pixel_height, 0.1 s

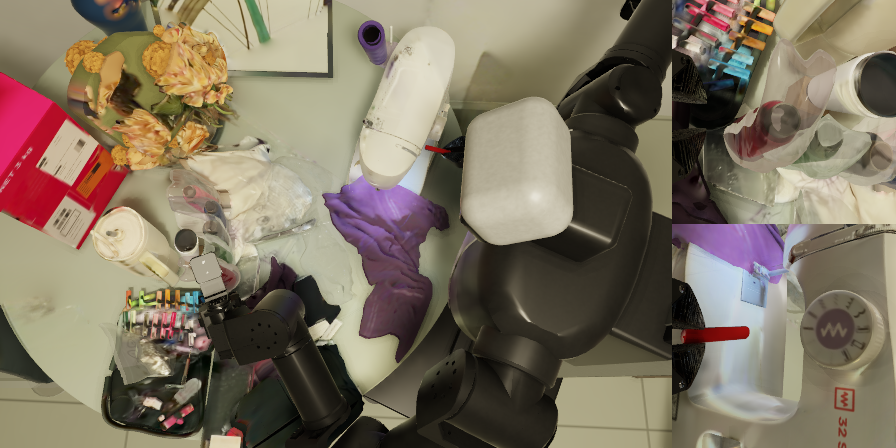R 252 1120 502, -84 50 21, 25 1 97, 9. L -246 1135 167, -26 90 34, 92 12 37, 19. Camera 1258, 0 96 28, 100 0 0

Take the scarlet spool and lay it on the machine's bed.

R443150135499501497491 L218302116500497500501
